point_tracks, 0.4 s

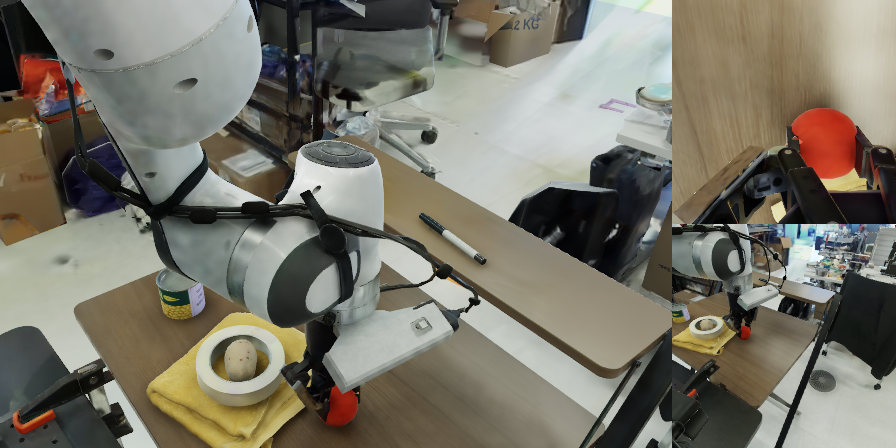R 3 217 763, 0 82 57, -83 32 -46, 40. Camera 638, 0 -83 -56
0: (337.8, 330.8, 0.695)
1: (358.0, 391.8, 0.777)
2: (317.4, 413.7, 0.749)

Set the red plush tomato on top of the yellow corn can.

0: (332.2, 291.9, 0.657)
1: (339.6, 367.7, 0.729)
2: (325.2, 375.0, 0.720)
